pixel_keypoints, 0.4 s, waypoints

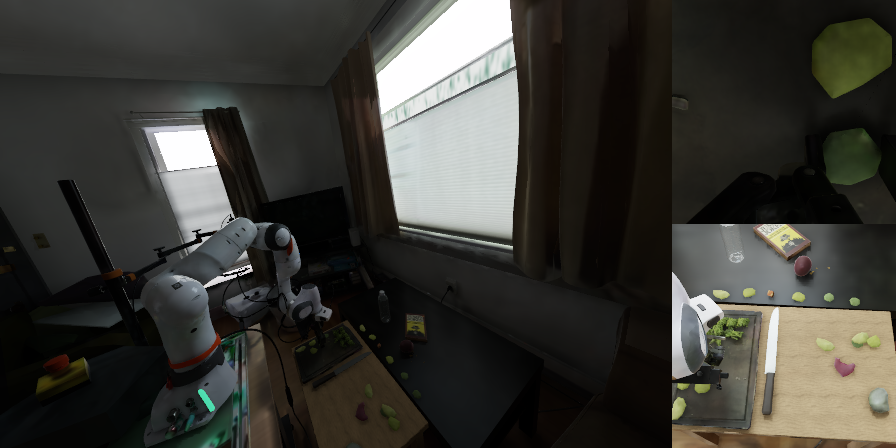R -81 640 1010, 16 96 22, -44 -13 89, 30. Camera 885, -18 -96 -22

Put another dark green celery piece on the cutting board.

R481650500487680514485676488
